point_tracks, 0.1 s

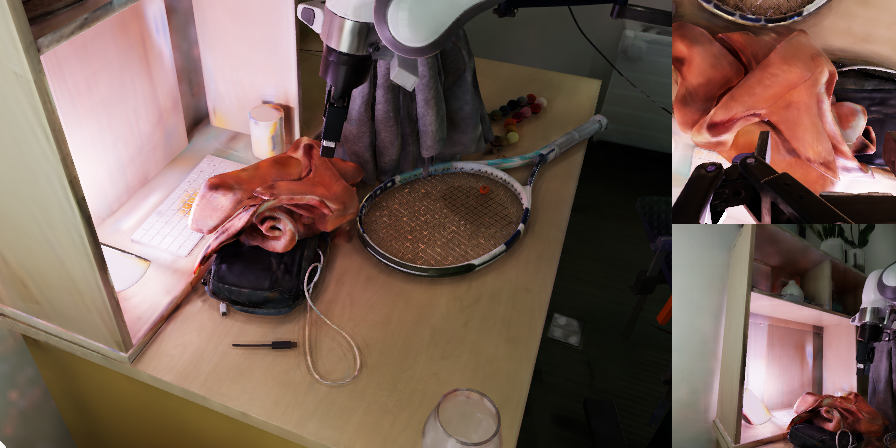R -9 -132 989, -19 74 64, -7 64 -76, 80. Camera 761, 0 -76 -65
0: (345.7, 71.5, 0.912)
1: (332.7, 123.4, 1.027)
2: (327.7, 157.9, 0.951)

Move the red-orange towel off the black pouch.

0: (334.9, 67.0, 0.923)
1: (323.5, 115.1, 1.043)
2: (317.6, 153.0, 0.965)
